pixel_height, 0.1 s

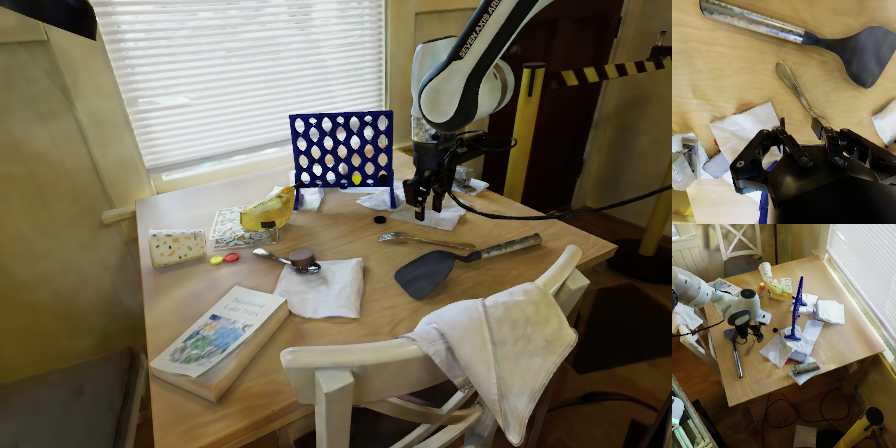R 178 396 742, 1 100 2, -80 2 -59, 52. Camera 459, -3 48 87, 100 7 0

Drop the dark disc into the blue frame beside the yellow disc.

R415211057498529501501
